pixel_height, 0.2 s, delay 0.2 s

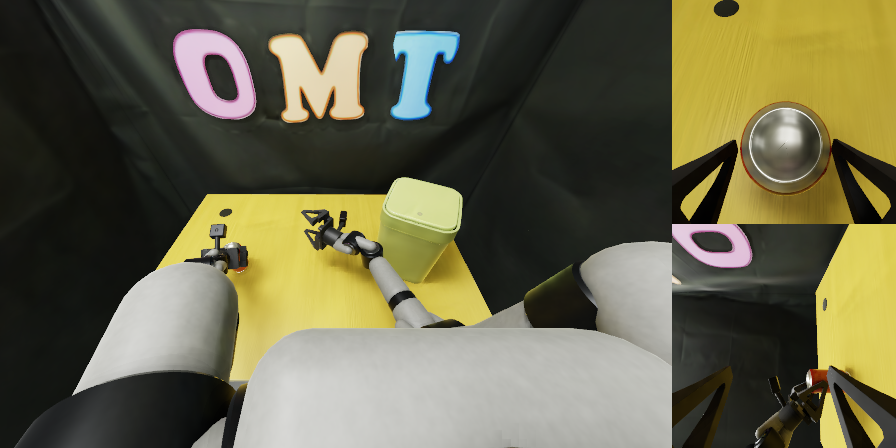R -97 506 499, -82 -2 58, -1 100 1, 89. L -357 607 439, -7 70 71, 99 0 11, 89. Base. Camera 692, 0 72 70, 100 -1 0

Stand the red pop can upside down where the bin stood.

R306223186500500500501 L228256116501501501501 B500500499
